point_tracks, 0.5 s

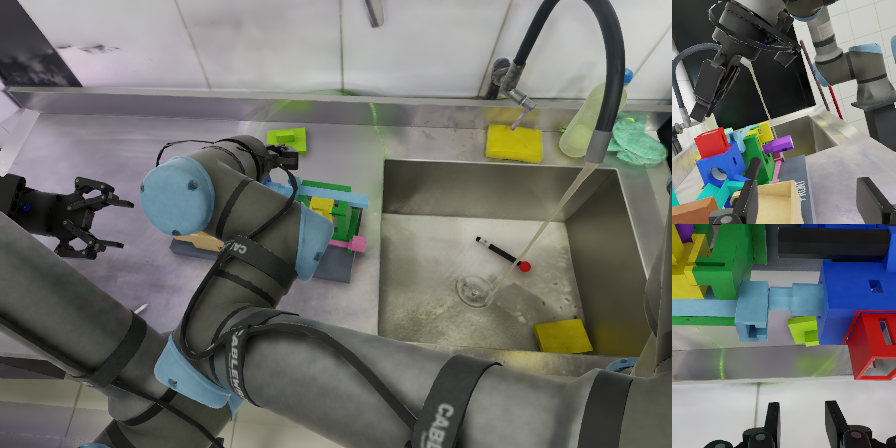R -111 -124 711, 15 -31 94, -99 -9 12, 34. L -362 1 720, 99 13 -9, -14 97 -22, 67. Camera 1020, -4 -48 -88
0: (245.0, 161.9, 0.598)
1: (285.5, 150.8, 0.707)
2: (254.3, 148.6, 0.714)
10: (57.3, 215.5, 0.731)
11: (116.2, 249.3, 0.711)
12: (129.2, 200.0, 0.729)

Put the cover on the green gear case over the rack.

0: (230.6, 82.0, 0.570)
1: (269.1, 95.6, 0.687)
2: (236.2, 95.0, 0.690)
10: (57.0, 215.6, 0.731)
11: (116.1, 249.3, 0.711)
12: (129.0, 200.1, 0.729)
